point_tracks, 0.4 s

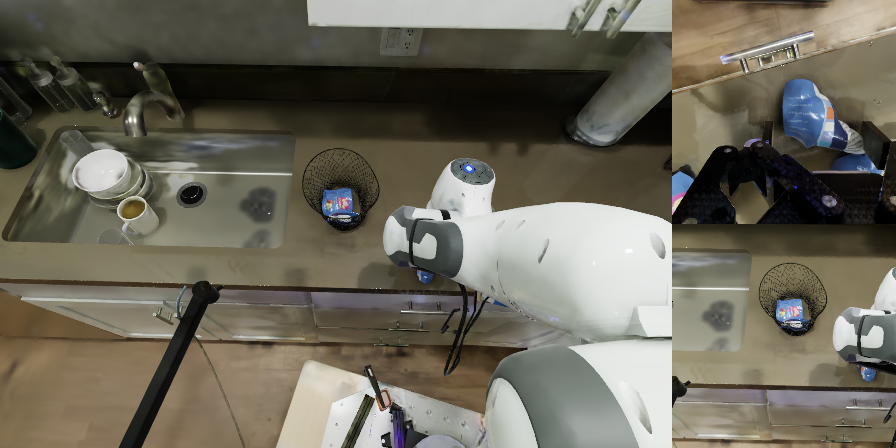R 208 96 858, -3 54 84, -96 -26 14, 76. Camera 813, 0 -47 -88
0: (435.6, 239.1, 0.756)
1: (442.5, 269.7, 0.851)
2: (403.0, 258.7, 0.864)

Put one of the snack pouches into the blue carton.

0: (435.3, 238.6, 0.759)
1: (442.7, 268.9, 0.854)
2: (403.0, 258.1, 0.867)
